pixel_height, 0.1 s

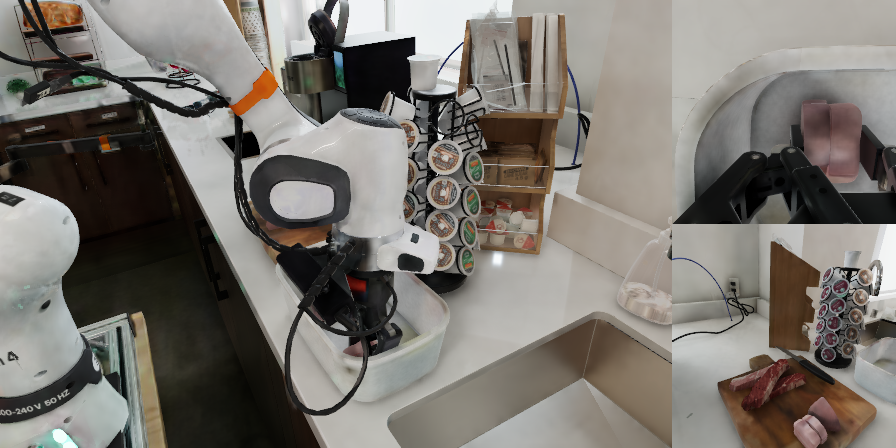R 2 485 461, -8 100 -5, -47 1 88, 43. Camera 512, -4 50 87, 100 8 0

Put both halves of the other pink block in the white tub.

R363354028501500500501
